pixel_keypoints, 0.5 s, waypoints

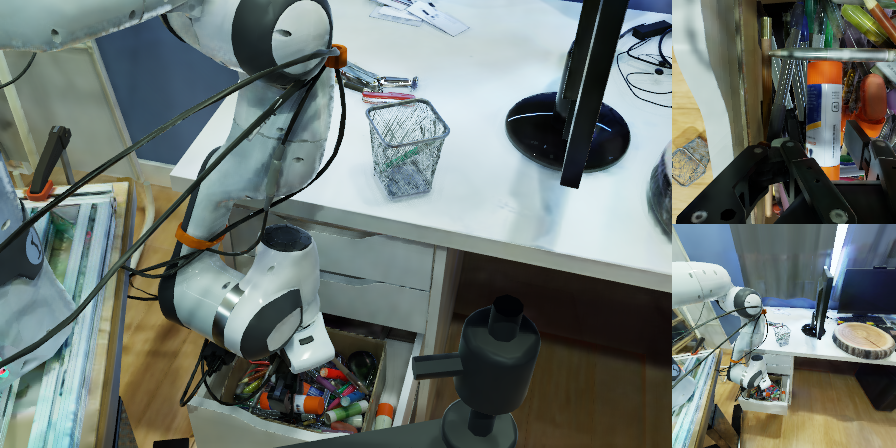R -70 279 1191, -1 77 64, 29 -61 74, 41. Camera 708, 0 -73 -68

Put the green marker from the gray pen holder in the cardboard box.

R455669481450771480464723484
